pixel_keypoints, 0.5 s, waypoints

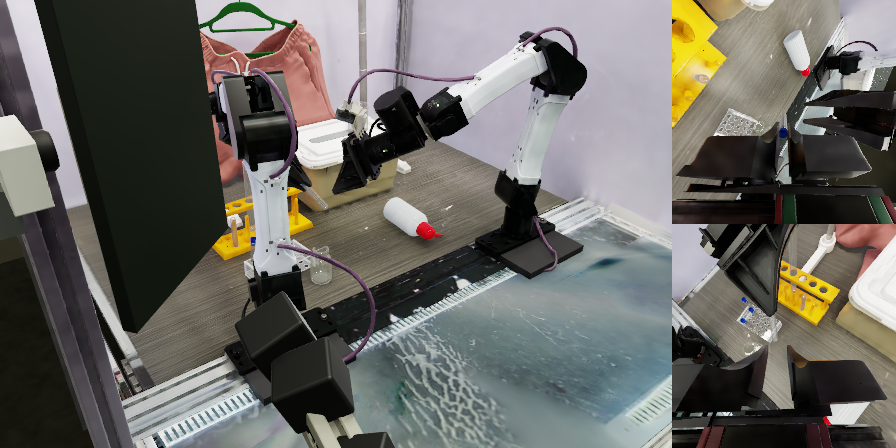R 7 -84 1189, -87 31 38, 25 -39 89, 30. L -68 -88 1201, 70 36 62, 70 -54 -47, 12. Camera 723, 0 -85 -52

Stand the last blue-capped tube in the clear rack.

R580421523524464537549441562 L432410489462453514454458505
